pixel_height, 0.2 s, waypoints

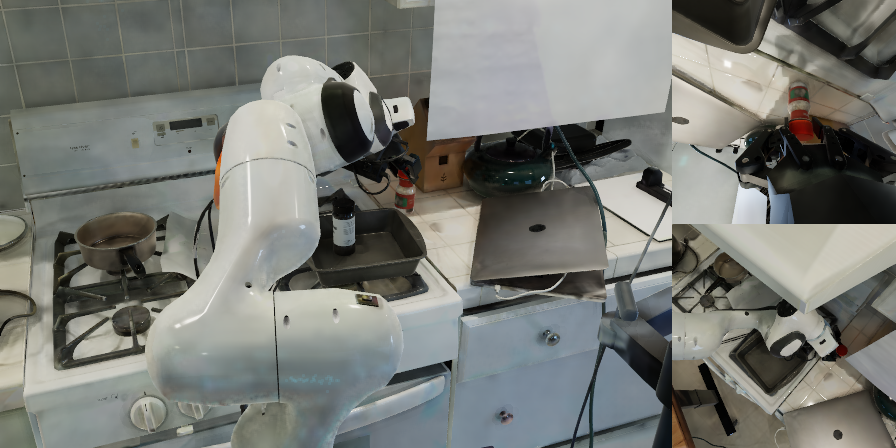R 153 653 1431, 43 80 42, -70 0 72, 42. Camera 748, 0 48 88, 100 0 0

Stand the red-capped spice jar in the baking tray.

R406169110500500500459
